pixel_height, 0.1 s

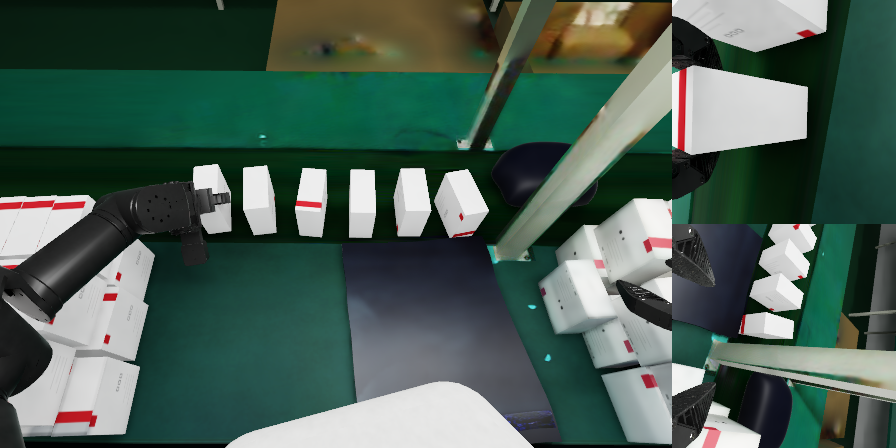R 470 516 215, -28 59 76, 94 -1 35, 92. L -328 771 516, -10 81 59, -99 0 -16, 59. Camera 856, 0 87 50, 100 0 0

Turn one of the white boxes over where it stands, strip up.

L210201083500500500490
